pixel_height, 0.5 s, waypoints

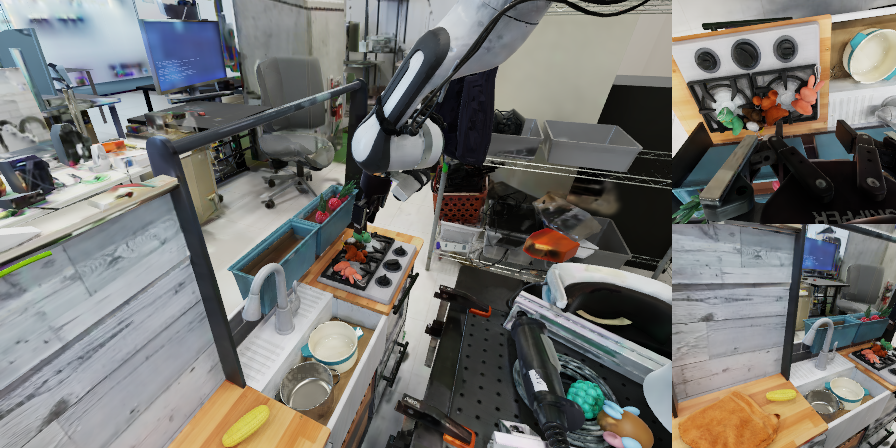R 76 451 741, -16 98 9, -54 -1 -84, 65. Camera 644, 0 52 86, 100 0 0

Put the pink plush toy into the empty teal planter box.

R353266063495513491500
